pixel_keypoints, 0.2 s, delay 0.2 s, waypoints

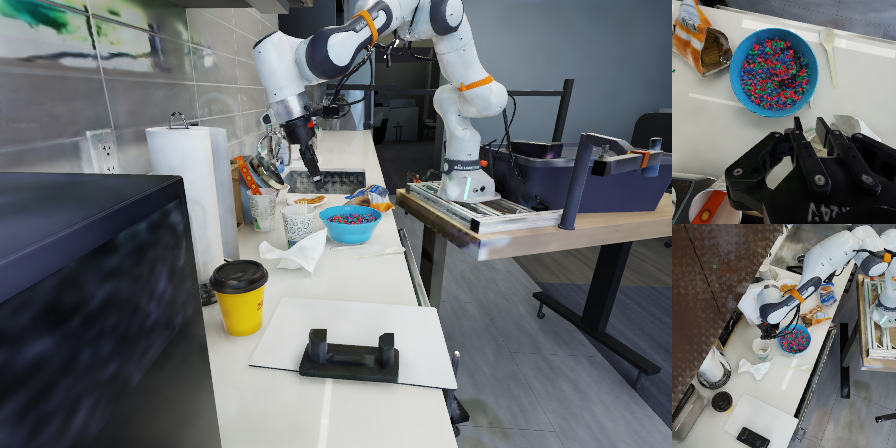R -43 -103 900, 32 86 39, 12 37 -92, 25. Camera 380, 1 -94 -34

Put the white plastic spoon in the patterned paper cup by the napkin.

R484393451500454468507464461
